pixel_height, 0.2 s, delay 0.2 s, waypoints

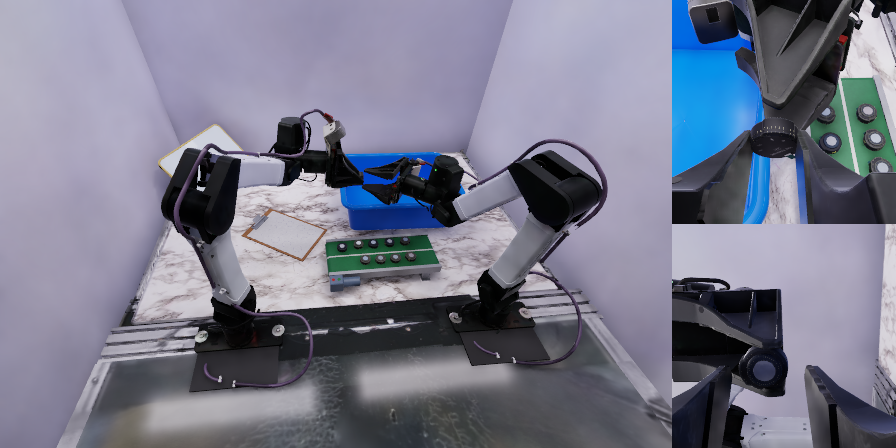R 92 483 693, -87 -5 48, -8 100 -4, 46. L 59 471 690, 99 10 7, 7 -2 -100, 27. Camera 710, 0 68 73, 100 0 0

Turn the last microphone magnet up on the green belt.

R367178228500501500499 L358176239500500501487
